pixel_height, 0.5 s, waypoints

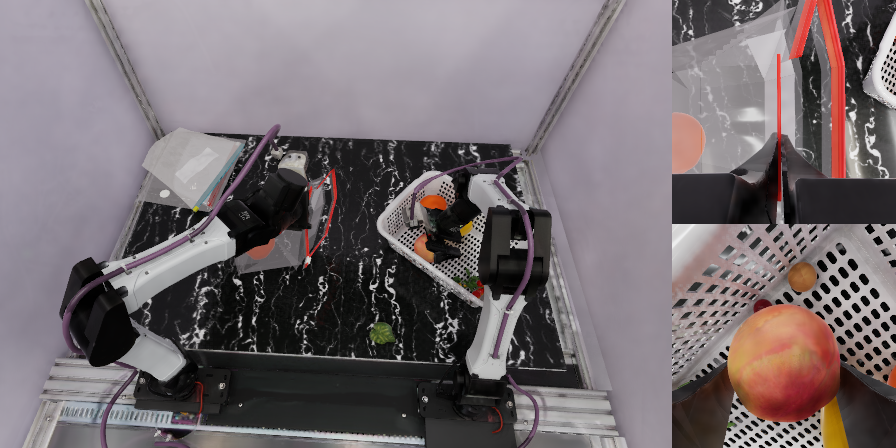R 244 913 537, -49 87 -7, -10 2 99, 74. L -70 748 530, 28 58 77, 96 -16 -23, 2. Camera 967, 0 83 55, 100 0 0

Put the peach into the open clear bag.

R436242082501499499460 L305211220500500500498
